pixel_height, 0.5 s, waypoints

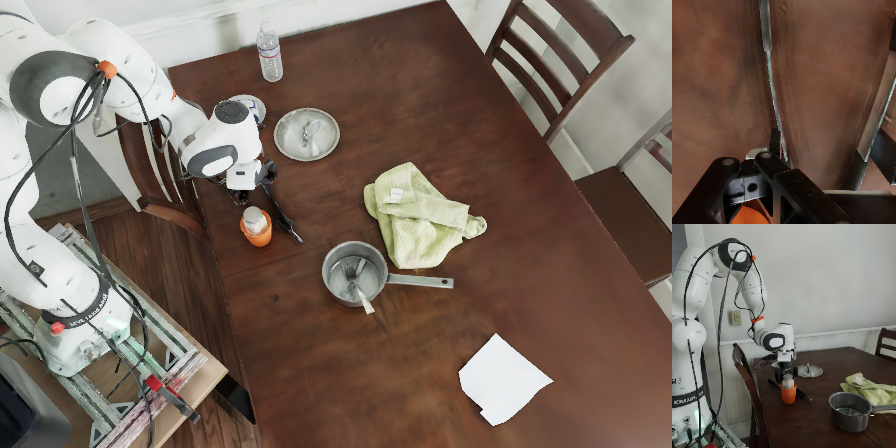R -218 1105 647, 0 100 0, 73 0 68, 67. Camera 1123, 0 89 45, 100 0 0

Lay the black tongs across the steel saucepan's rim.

R257196019500500501433
